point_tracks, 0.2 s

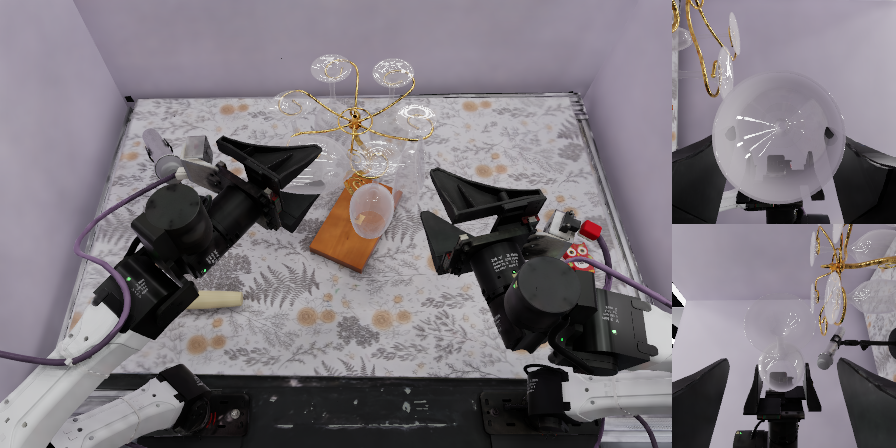R 128 -32 622, -23 -83 51, 2 52 86, 89. L -33 -71 649, 61 -69 39, -4 -51 -86, 75. Camera 934, -3 -52 -86
0: (474.6, 284.8, 0.561)
1: (446.3, 172.0, 0.576)
2: (432.9, 221.5, 0.669)
10: (247.6, 233.9, 0.603)
11: (307.1, 145.5, 0.609)
12: (313.0, 190.1, 0.690)

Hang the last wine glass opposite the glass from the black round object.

0: (475.0, 282.8, 0.561)
1: (446.9, 169.7, 0.574)
2: (431.9, 219.6, 0.668)
10: (246.5, 233.5, 0.602)
11: (307.0, 148.7, 0.613)
12: (312.0, 186.8, 0.683)
